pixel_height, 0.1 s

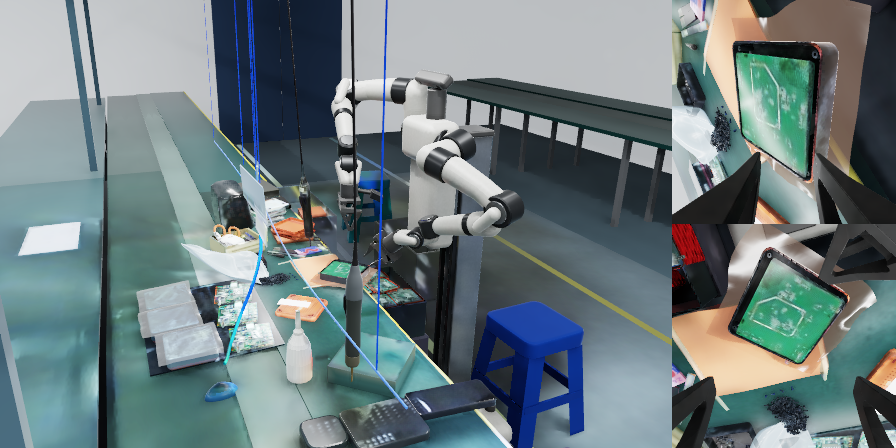R 42 658 1815, 0 100 0, 8 0 -100, 89. L 110 768 1771, -65 67 37, 60 74 -30, 33. Camera 848, 0 34 94, 100 0 0

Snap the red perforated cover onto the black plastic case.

R349222190500500500501 L370258082501500500501
